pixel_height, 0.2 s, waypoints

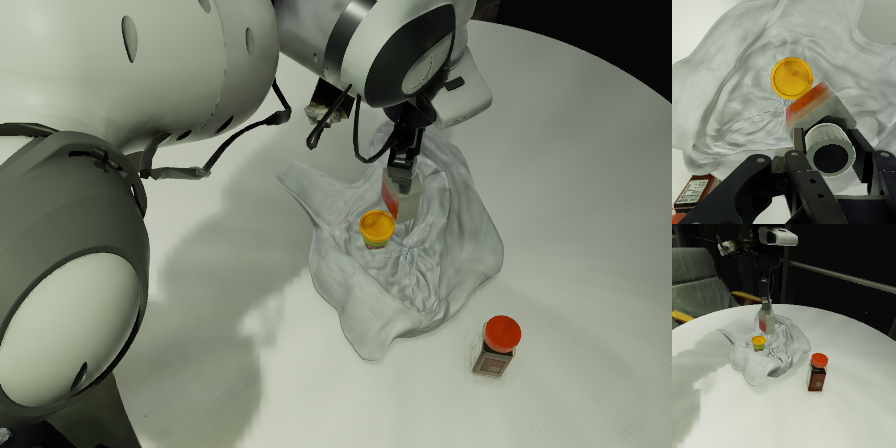R 87 693 509, 0 100 0, 26 0 97, 32. Camera 873, 0 85 52, 100 0 0

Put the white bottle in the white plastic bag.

R417169151500499500468
